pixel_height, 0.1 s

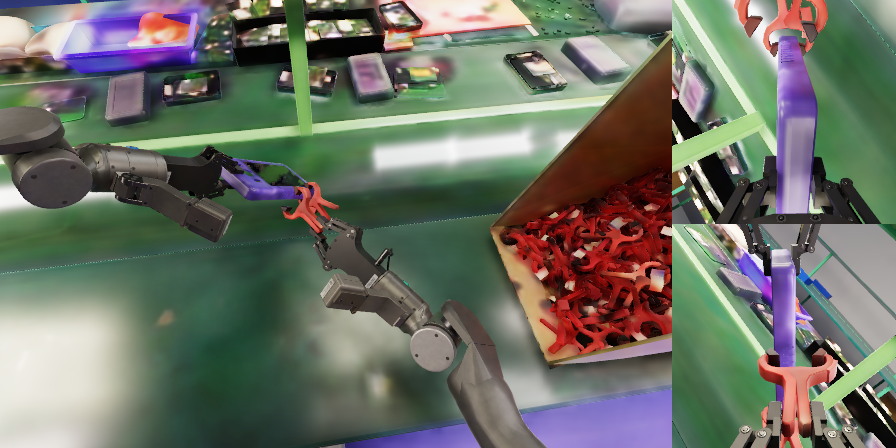R -29 496 294, -68 -2 73, 53 -71 47, 19. L -175 450 365, 50 70 51, -49 71 -50, 22. Camera 688, 0 86 52, 100 0 0

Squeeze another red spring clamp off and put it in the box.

R350240186499520510481 L234177238500500500478
